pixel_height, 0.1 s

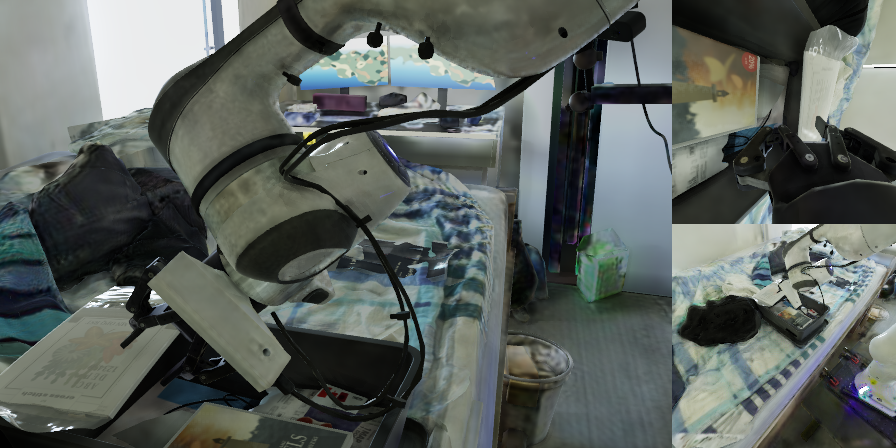R -196 379 584, -70 69 15, -68 -72 14, 52. Camera 521, 0 36 93, 100 0 0

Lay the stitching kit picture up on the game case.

R142357137501500500496
